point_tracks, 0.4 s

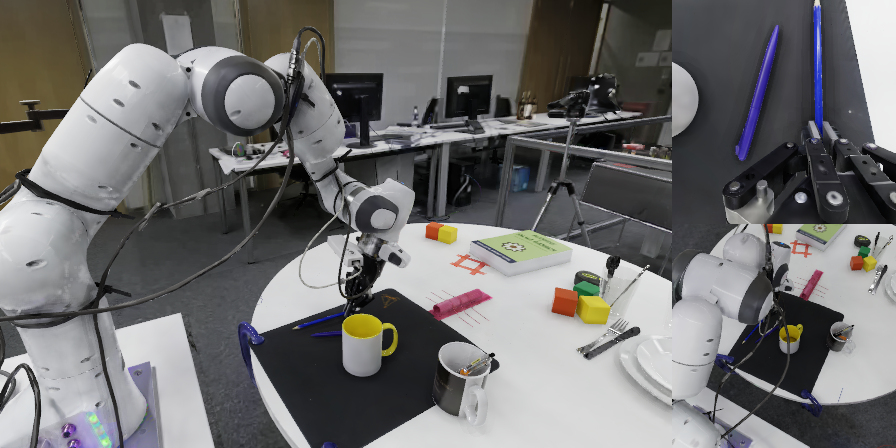R 31 219 962, -36 91 22, -34 -34 88, 7. Camera 577, -1 -93 -37
0: (366.4, 269.4, 0.936)
1: (350.5, 314.9, 0.950)
2: (346.5, 309.0, 0.974)

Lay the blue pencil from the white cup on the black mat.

0: (366.2, 264.7, 0.931)
1: (352.8, 314.4, 0.930)
2: (343.7, 301.1, 0.984)
